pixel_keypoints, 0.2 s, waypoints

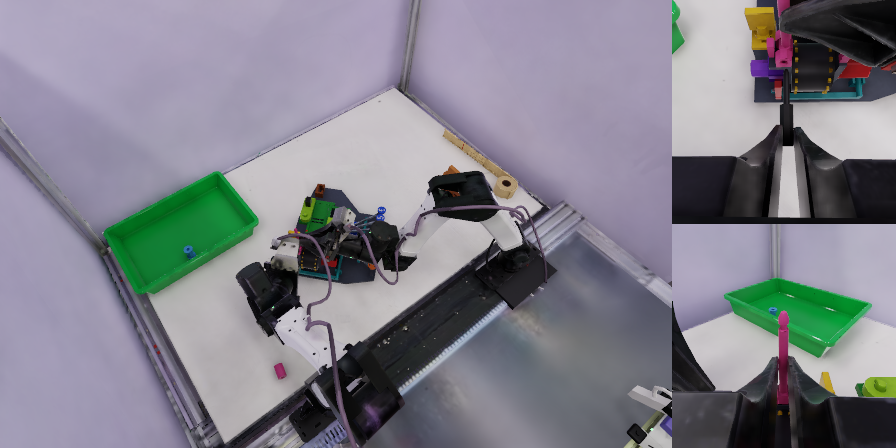R -86 37 1053, -95 -29 -9, 20 -82 54, 7. L -112 126 1045, 17 -45 88, 98 16 -11, 12. Camera 1055, 0 -55 -83

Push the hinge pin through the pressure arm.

R510542498464526501466516497 L441619498459575499450573497
